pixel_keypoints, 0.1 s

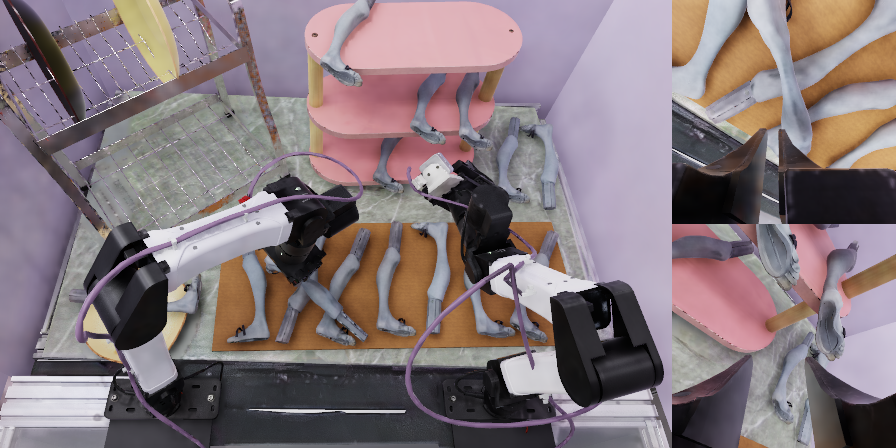R 243 -103 962, -16 -77 62, 64 -56 -53, 44. L -70 98 901, -21 32 92, 74 -56 36, 12. Camera 944, 3 -52 -86

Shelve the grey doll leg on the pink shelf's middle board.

R643491500609438502635406498 L481585478491564489463605489
